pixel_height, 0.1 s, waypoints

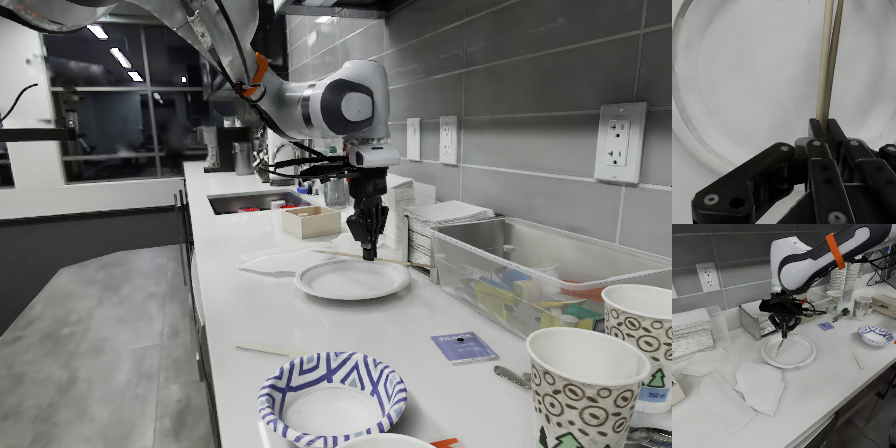R 56 239 796, 1 100 -1, 52 0 85, 9. Camera 302, -1 22 98, 100 4 0

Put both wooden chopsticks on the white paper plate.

R371258051501500501491
